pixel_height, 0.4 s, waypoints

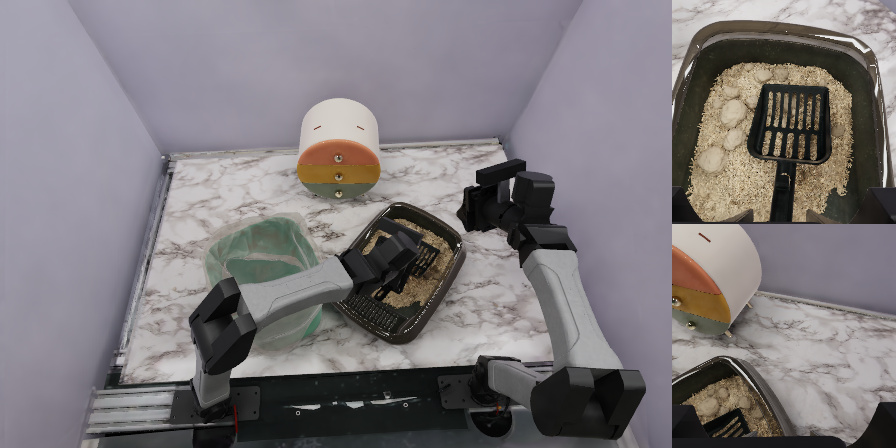R 297 706 477, -28 53 80, 94 0 33, 44. L 121 817 369, 41 73 54, 84 -7 -54, 44. Camera 925, -1 84 54, 100 1 0

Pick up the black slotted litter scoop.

R469212220501501500499 L392280090499502501501
